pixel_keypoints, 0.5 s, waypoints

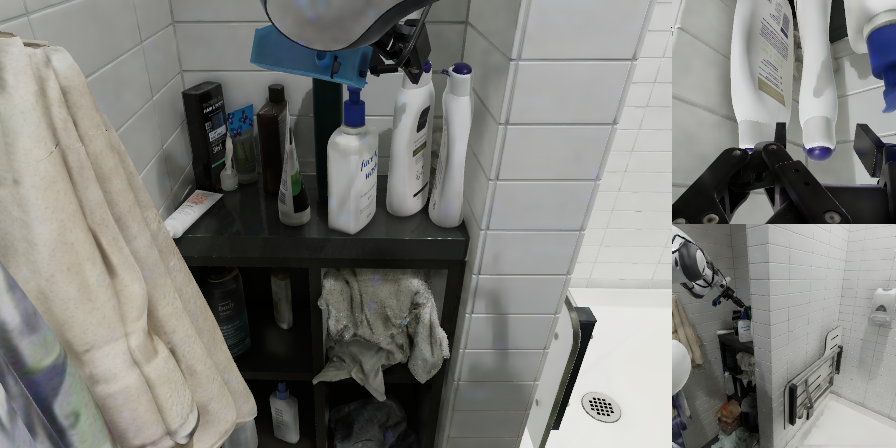R 76 -193 630, 48 28 83, -77 -33 55, 55. Camera 522, -1 -85 -53

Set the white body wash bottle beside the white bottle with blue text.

R512209540583291531539275529
